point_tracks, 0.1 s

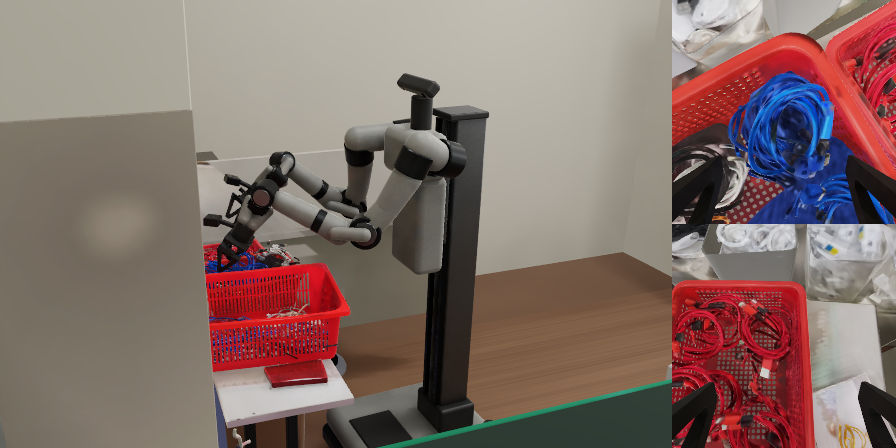R -314 -14 2165, -67 75 -1, -38 -32 87, 89. L -306 106 1973, -49 78 38, 17 -34 93, 79. Base. Camera 886, 0 -94 -34
0: (259.3, 190.1, 2.166)
1: (237.6, 225.3, 2.118)
2: (228.6, 213.9, 2.212)
10: (245.1, 228.5, 1.928)
11: (231.2, 255.4, 2.019)
12: (220.0, 269.3, 1.927)
base: (0.000, 0.000, 0.000)

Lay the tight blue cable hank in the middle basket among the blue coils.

0: (259.2, 190.0, 2.166)
1: (237.6, 225.2, 2.118)
2: (228.6, 213.8, 2.213)
10: (246.6, 222.3, 1.925)
11: (232.5, 248.6, 2.018)
12: (220.8, 262.8, 1.925)
